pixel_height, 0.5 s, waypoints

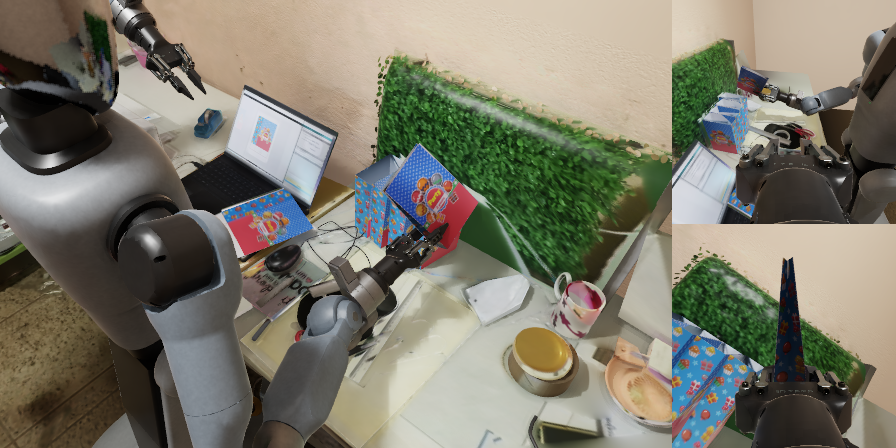R 206 733 707, 73 -21 65, 47 -54 -70, 45. L -296 551 922, 65 50 -57, -63 -6 -77, 32. Camera 957, 0 72 70, 100 0 0

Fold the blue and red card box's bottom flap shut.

R454240147510499569496 L197093406500500500501
